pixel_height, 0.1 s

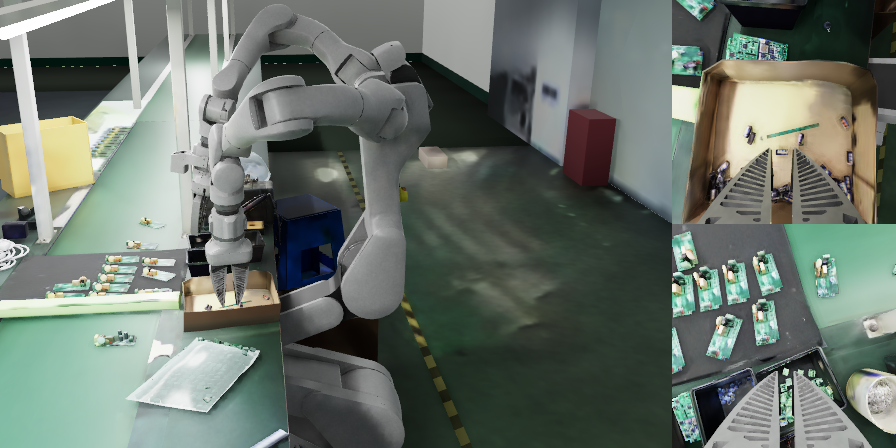R -378 709 1900, -22 98 2, 14 2 99, 16. L -248 765 1584, -5 99 16, 96 0 27, 26. Base. Camera 802, 0 34 94, 100 0 0

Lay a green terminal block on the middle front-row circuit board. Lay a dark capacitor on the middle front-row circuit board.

R199230085501508496499 L230299037500500500502 B500500500
